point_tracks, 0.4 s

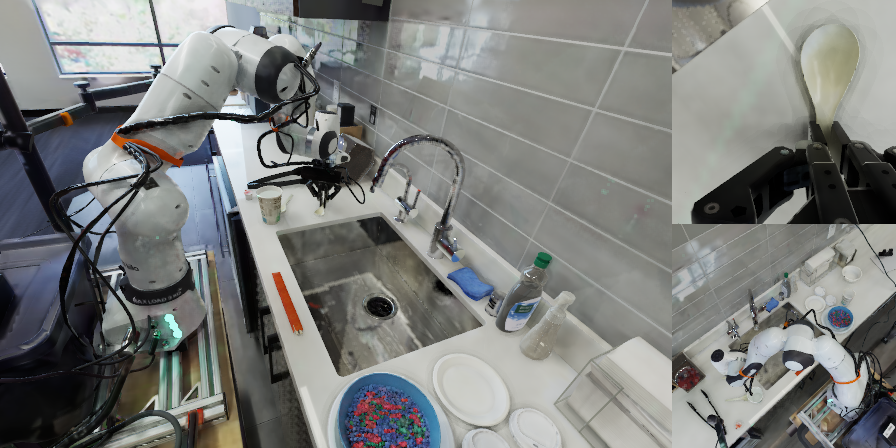R -49 -75 1249, -6 83 56, -97 -17 15, 11. Camera 657, 5 -83 -56
0: (324.3, 175.4, 1.183)
1: (327.0, 204.9, 1.247)
2: (319.2, 203.6, 1.252)

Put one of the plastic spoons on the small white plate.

0: (317.9, 163.5, 1.148)
1: (319.6, 194.2, 1.214)
2: (314.4, 193.4, 1.217)
